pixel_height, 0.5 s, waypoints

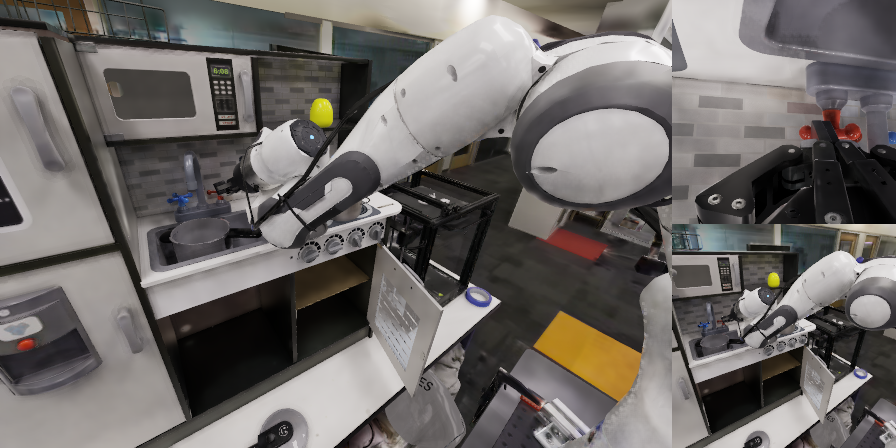R -256 274 652, -64 53 56, -66 0 -75, 1. Camera 859, 2 48 88, 100 -5 0

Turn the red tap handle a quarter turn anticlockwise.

R230187586500499500499
